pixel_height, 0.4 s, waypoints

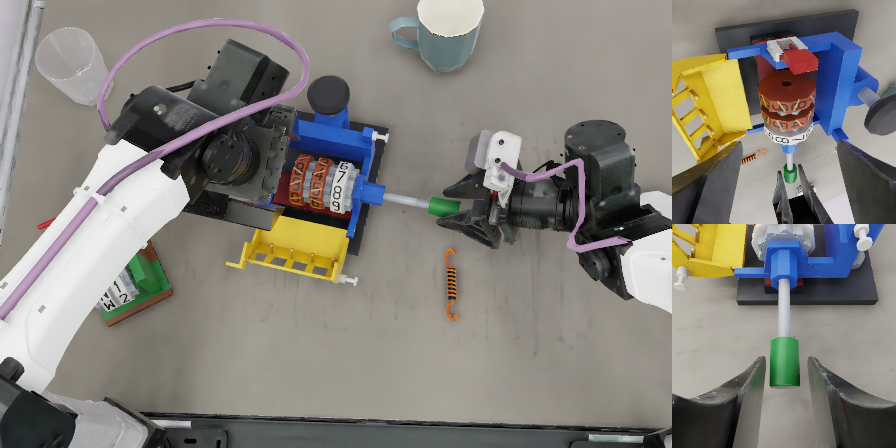R 78 806 283, -91 33 24, 25 0 97, 35. L -119 728 303, -2 95 32, 24 -31 92, 78. Camera 891, -7 95 31, 100 7 0

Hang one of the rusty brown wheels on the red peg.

R449206086500500500501 L291176114500500501499
